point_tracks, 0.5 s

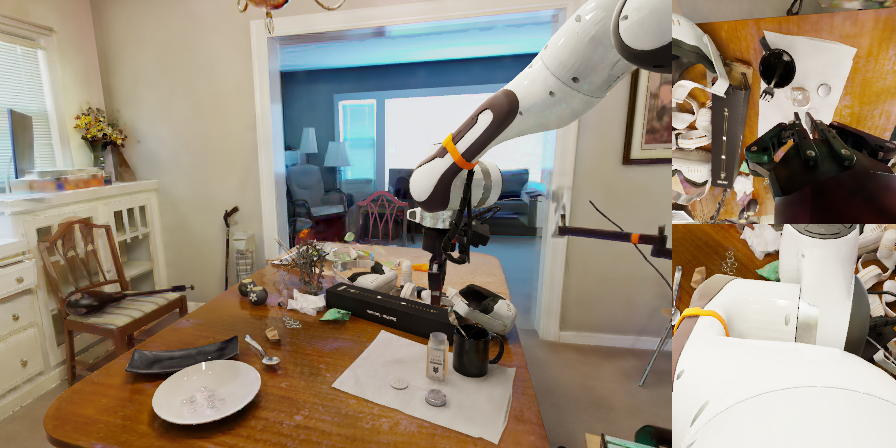R 230 170 896, 0 98 19, -36 18 -92, 15. Camera 535, -1 -98 -20
0: (438.8, 247.3, 0.873)
1: (437.3, 295.6, 0.912)
2: (435.5, 301.0, 0.880)

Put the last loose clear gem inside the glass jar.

0: (439.5, 267.8, 0.862)
1: (439.5, 317.0, 0.894)
2: (435.9, 320.1, 0.878)
